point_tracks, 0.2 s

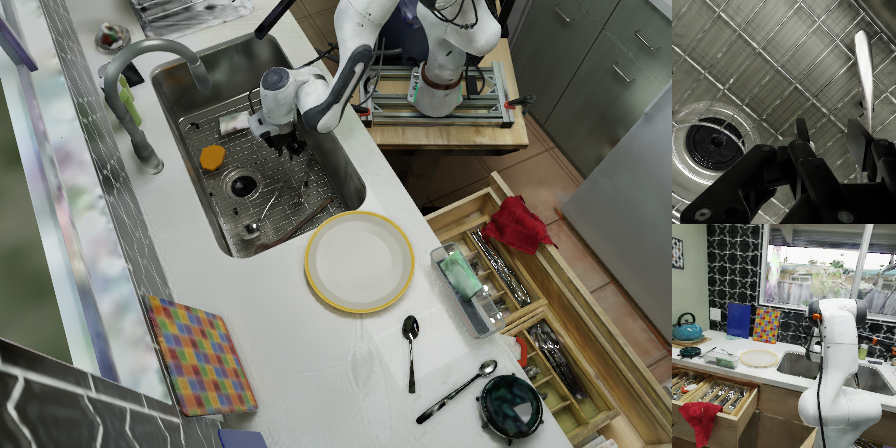R -152 -213 1502, -1 40 92, 93 33 -13, 35. Camera 1382, 0 -45 -89
0: (283.0, 132.0, 1.392)
1: (278.2, 151.7, 1.505)
2: (294.6, 157.3, 1.498)

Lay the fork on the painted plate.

0: (285.4, 136.0, 1.382)
1: (283.4, 156.3, 1.497)
2: (300.2, 160.1, 1.487)
